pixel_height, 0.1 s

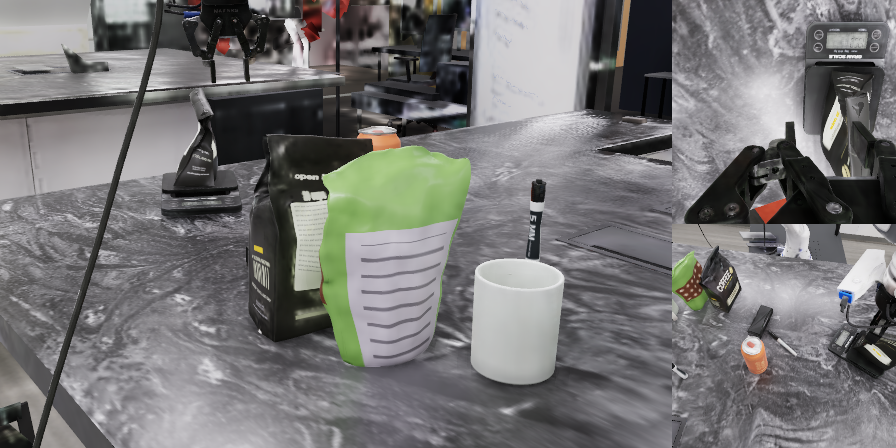R -174 142 1262, 2 100 4, -98 3 -21, 50. Camera 354, 0 30 95, 100 0 0

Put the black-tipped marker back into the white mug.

R244071222500505501501
